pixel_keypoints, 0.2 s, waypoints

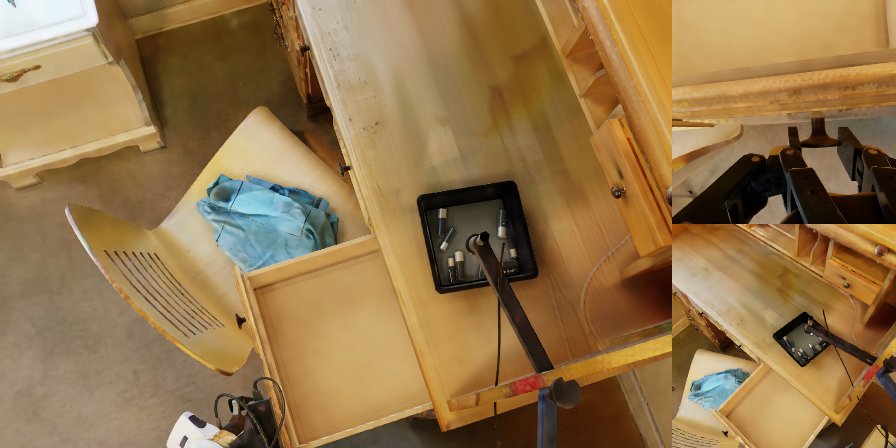R -128 352 1330, 30 -9 95, 27 96 1, 33. Camera 1265, 0 -25 -97

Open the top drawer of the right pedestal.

R399829496421757496433823497
